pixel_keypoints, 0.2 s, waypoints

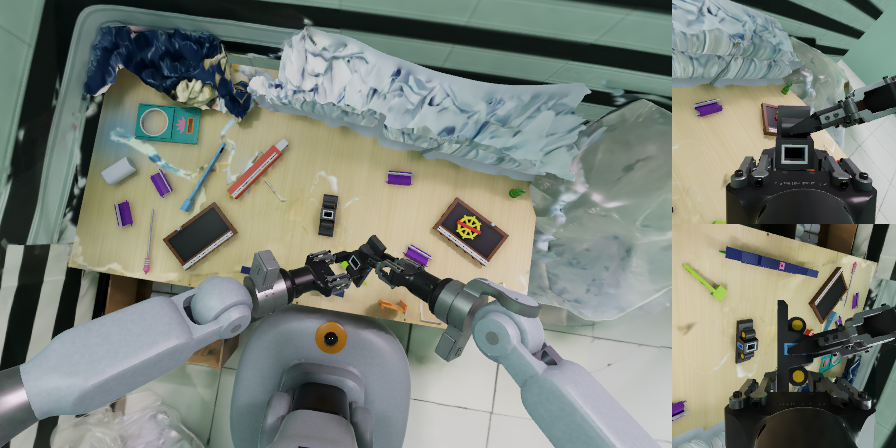R 70 63 715, -63 -35 69, -73 -2 -68, 35. L 52 81 726, 82 -19 53, 51 64 -57, 42. Camera 987, -1 -6 -100

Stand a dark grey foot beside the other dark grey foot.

R577584500544544506521546493 L476579501526562517521553485
